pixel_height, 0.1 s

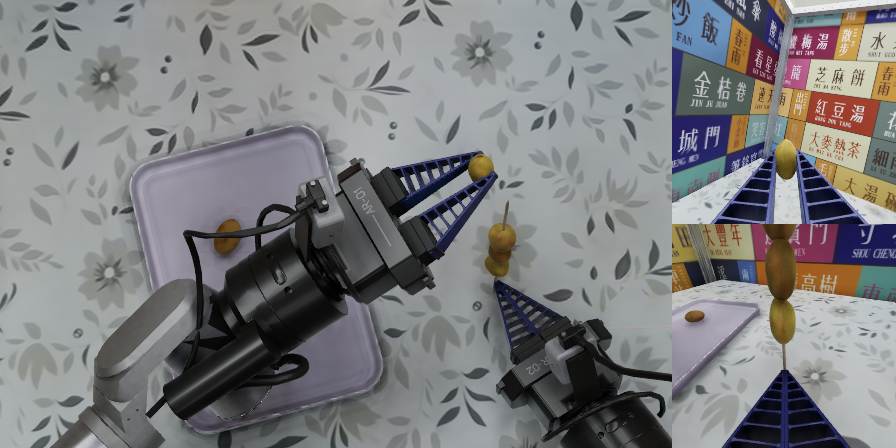R 170 1097 221, -52 19 83, 85 0 53, 2. L 118 856 273, 81 -32 48, 44 -21 -88, 20. Camera 1151, 0 97 26, 100 0 0

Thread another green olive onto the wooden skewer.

R501289054500500500498 L487173296503502499494
